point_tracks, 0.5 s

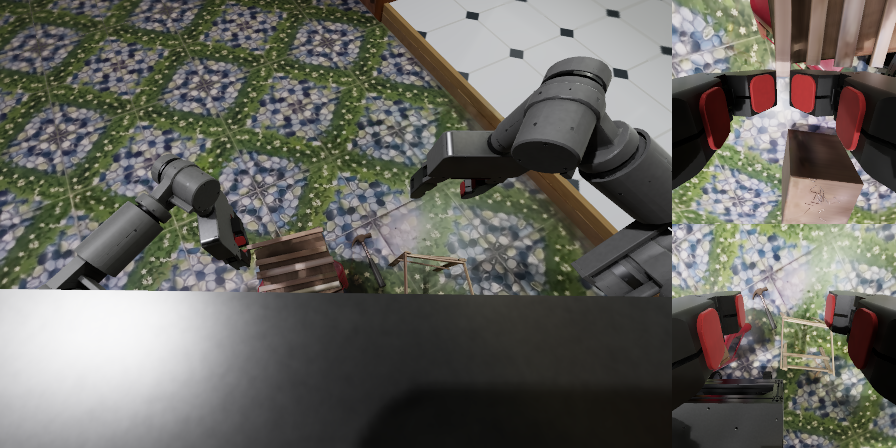R 262 -84 798, 0 16 99, 100 1 0, 106. L -288 83 1004, 5 41 91, 22 89 -41, 3. Base. Camera 984, 1 -43 -90
0: (459.5, 175.4, 0.680)
1: (415.8, 189.9, 0.798)
2: (466.3, 190.6, 0.798)
10: (230.9, 236.2, 0.895)
11: (244.6, 253.9, 1.000)
12: (243.9, 247.3, 1.009)
base: (0.000, 0.000, 0.000)

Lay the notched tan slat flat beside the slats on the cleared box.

0: (459.5, 175.4, 0.680)
1: (415.9, 190.0, 0.798)
2: (466.3, 190.7, 0.798)
10: (234.3, 237.5, 0.918)
11: (247.2, 254.5, 1.023)
12: (246.7, 248.7, 1.031)
base: (0.000, 0.000, -0.001)
